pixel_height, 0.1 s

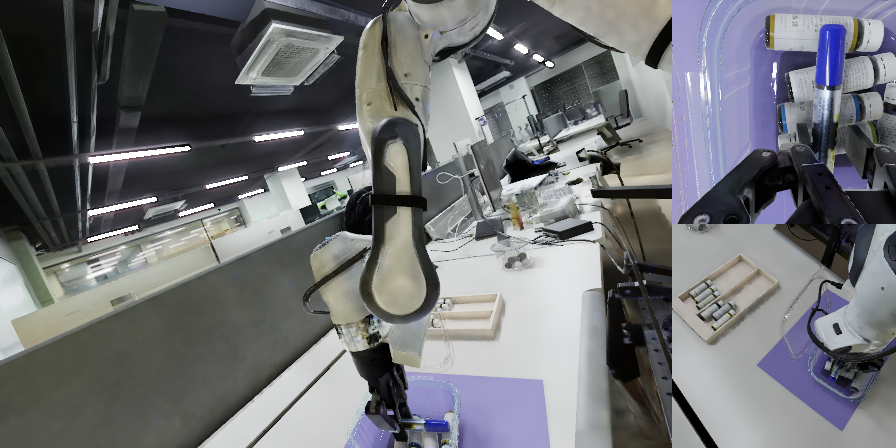R -36 394 453, 0 100 -1, -47 -1 -88, 29. Camera 434, -3 6 100, 92 38 0

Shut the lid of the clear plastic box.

R400410068500500500501
